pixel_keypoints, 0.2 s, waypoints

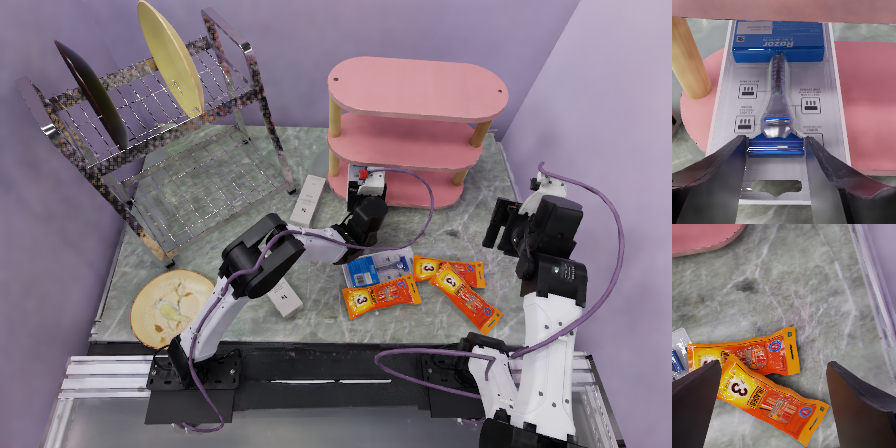R 360 20 812, 18 -36 91, 97 22 -11, 74. L 80 -91 1044, 7 -78 62, 100 6 -3, 42. Camera 941, 2 -52 -85

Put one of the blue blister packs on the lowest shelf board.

R686552500647507500697523500 L527498523536451528519449526
